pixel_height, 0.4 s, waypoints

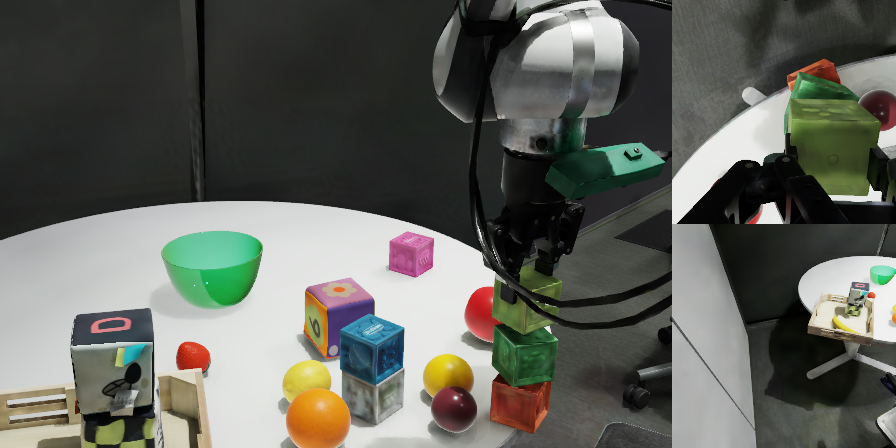R 216 408 865, 0 100 1, -84 1 -54, 49. Camera 568, 0 36 93, 100 0 0

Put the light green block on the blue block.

R444255201499482501460
